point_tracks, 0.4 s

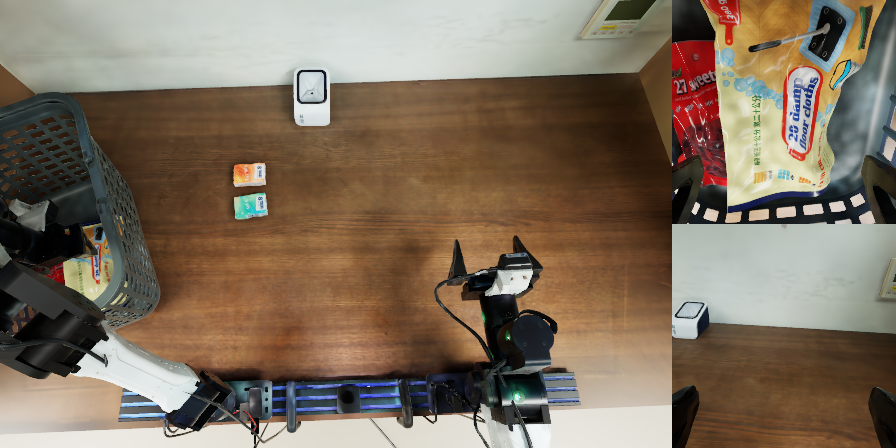R 264 37 723, -3 -91 41, 100 -6 -5, 95. L -518 71 799, 9 33 94, 93 -37 5, 95. Camera 895, -1 -35 -94
0: (499.6, 313.4, 0.674)
1: (453.2, 246.6, 0.726)
2: (520.0, 243.1, 0.720)
10: (18.7, 243.0, 0.686)
11: (97.2, 249.5, 0.802)
12: (40.4, 271.9, 0.797)

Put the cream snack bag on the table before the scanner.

10: (19.1, 245.9, 0.688)
11: (96.2, 249.7, 0.806)
12: (38.8, 270.9, 0.800)
